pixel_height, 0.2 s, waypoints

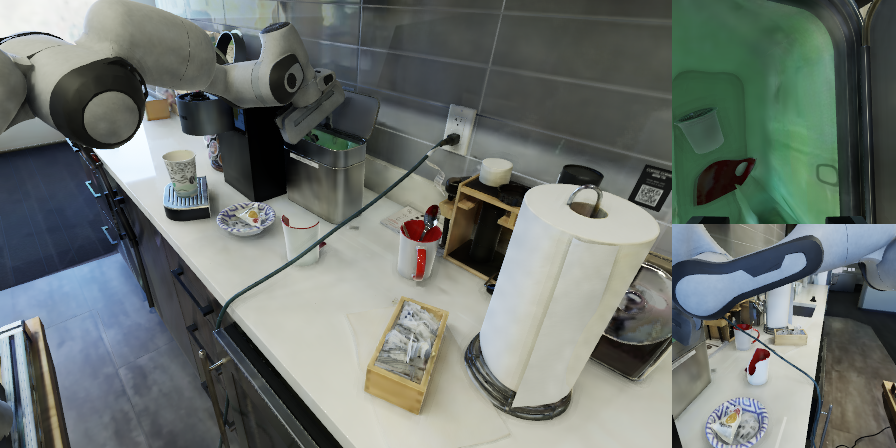R -33 318 973, 34 89 30, 67 -45 59, 40. Camera 542, 1 53 85, 100 -2 0

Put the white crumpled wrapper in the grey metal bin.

R321125242502501498502
